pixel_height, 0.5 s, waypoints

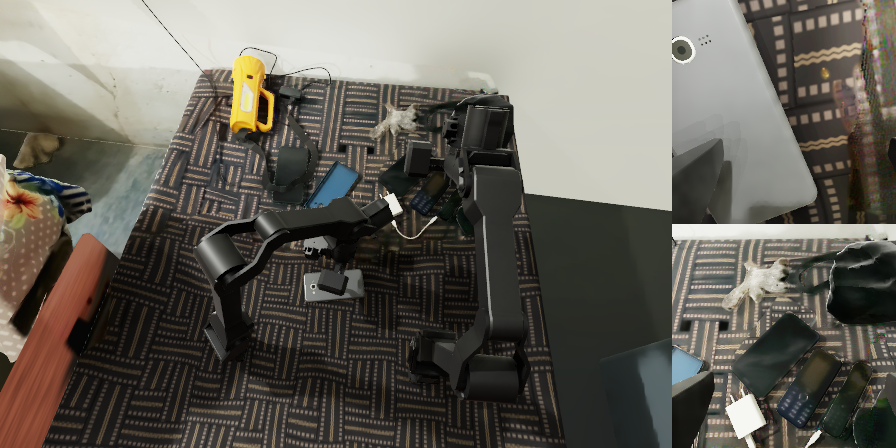R 235 583 490, 6 64 76, 100 2 -9, 86. L 29 850 378, -4 100 9, 28 -7 96, 83. Camera 897, 2 87 50, 100 -2 0

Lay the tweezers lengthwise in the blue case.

R449156314500500500500 L353222069522601516475
